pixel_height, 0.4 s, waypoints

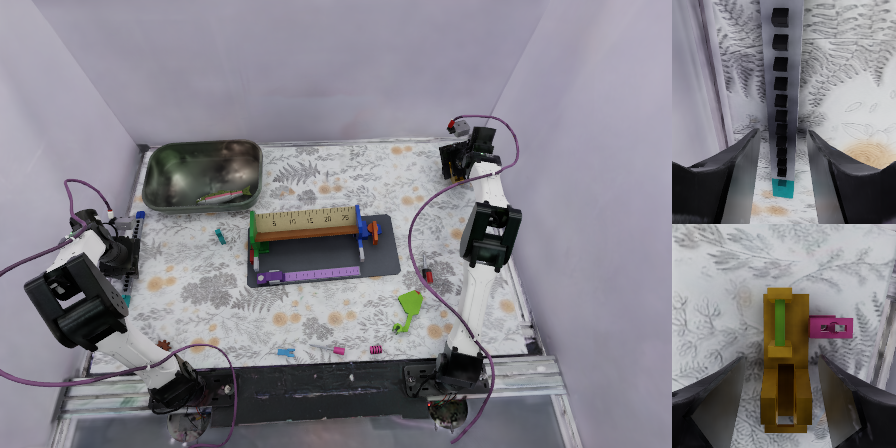R 383 934 721, -9 71 70, 96 -12 25, 62. L -567 948 362, -15 96 22, 99 13 10, 38. Camera 966, 1 88 48, 100 -1 0

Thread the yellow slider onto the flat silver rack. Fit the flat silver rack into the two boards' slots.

R453166036501500500501 L128271019503501501499
